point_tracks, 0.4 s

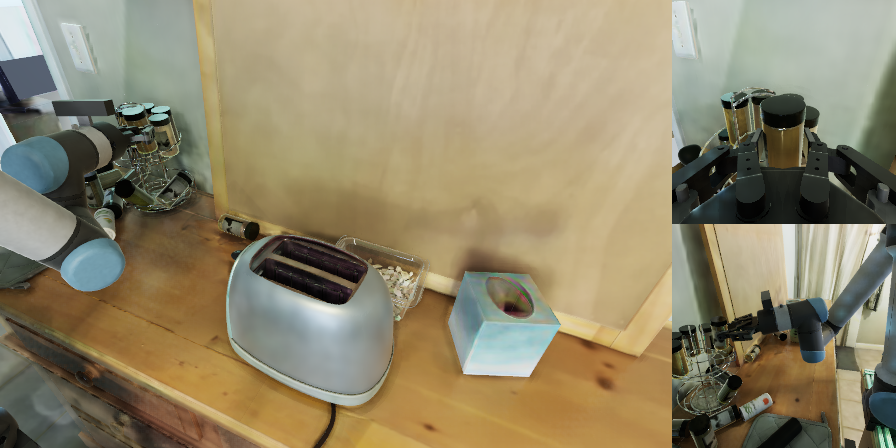R -435 -205 771, 2 -43 90, 100 0 -2, 40. Camera 526, 5 -82 -57
0: (103.5, 142.3, 0.663)
1: (123.9, 130.4, 0.772)
2: (150.9, 130.3, 0.771)

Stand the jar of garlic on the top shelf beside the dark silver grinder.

0: (109.6, 155.2, 0.681)
1: (136.1, 141.6, 0.790)
2: (147.3, 141.6, 0.789)
